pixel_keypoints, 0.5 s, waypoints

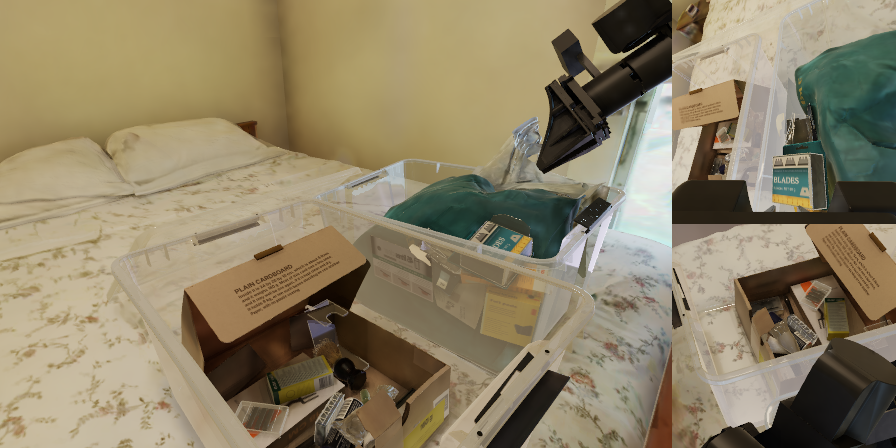R 321 -90 576, -69 51 51, 64 12 75, 18. Camera 462, -3 -91 -42

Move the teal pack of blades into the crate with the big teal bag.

R800338500713414499720423504
